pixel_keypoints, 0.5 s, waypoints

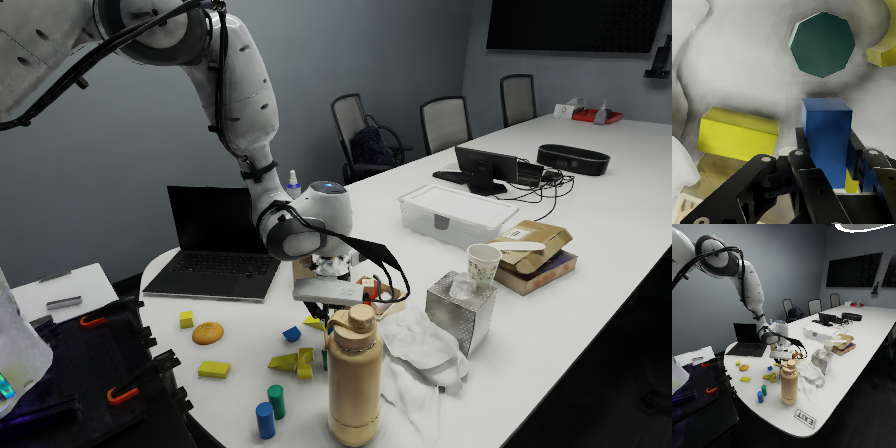R -3 236 888, 3 89 46, -98 -6 18, 30. Camera 648, -1 -90 -44

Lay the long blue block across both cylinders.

R460561408468636414459633409
